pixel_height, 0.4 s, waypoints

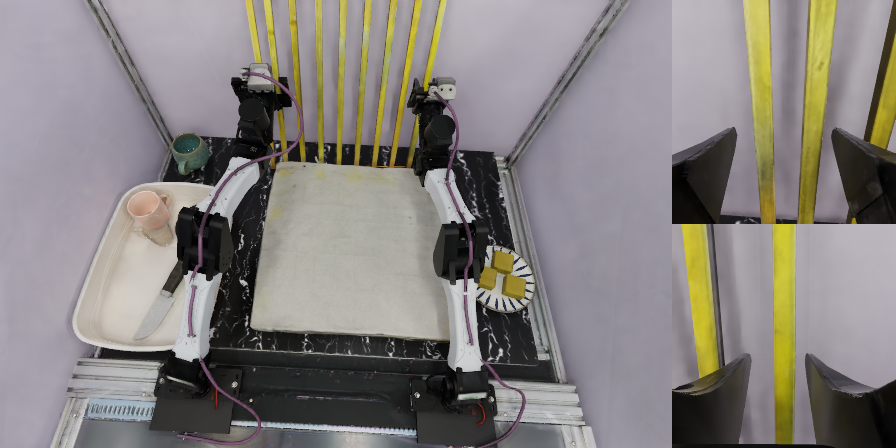R 254 665 813, -1 -41 91, 100 -2 0, 45. L -168 662 806, -2 -24 97, 100 -2 2, 82. Camera 985, 2 87 49, 100 -2 0

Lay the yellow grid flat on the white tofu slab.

R426082317498501499499 L268079321499503500499
